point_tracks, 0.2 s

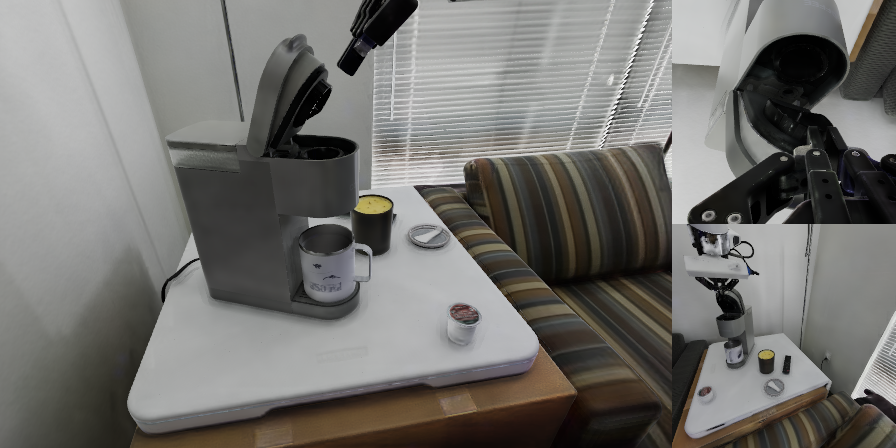R 17 -198 432, -56 77 31, 20 48 -85, 10. Camera 434, -4 -86 -51
0: (410.9, -35.3, 0.395)
1: (347.3, 61.3, 0.445)
2: (353.1, 63.6, 0.419)

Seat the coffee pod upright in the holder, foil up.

0: (445.2, 3.8, 0.404)
1: (377.4, 93.9, 0.451)
2: (390.3, 99.4, 0.418)
